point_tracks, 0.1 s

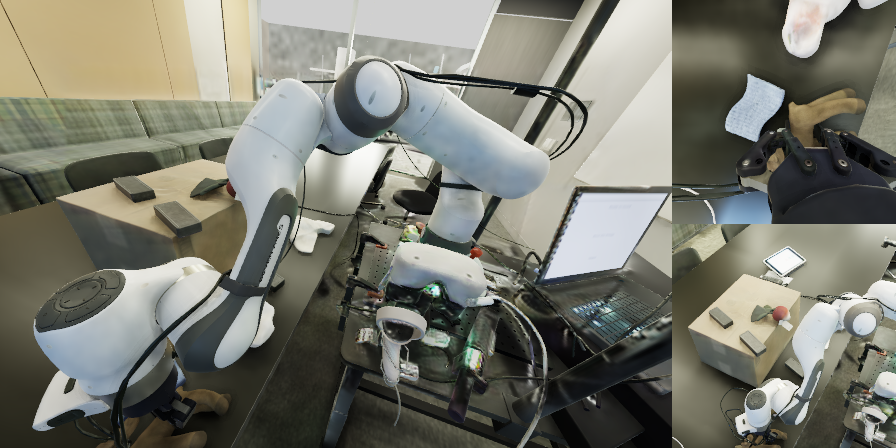R -318 364 404, -15 84 53, 95 26 -15, 44. Camera 595, 15 -84 -53
0: (149.6, 387.4, 0.341)
1: (155.7, 407.7, 0.409)
2: (183.7, 421.3, 0.399)

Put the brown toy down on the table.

0: (145.8, 386.6, 0.341)
1: (150.1, 405.8, 0.410)
2: (183.2, 421.9, 0.398)
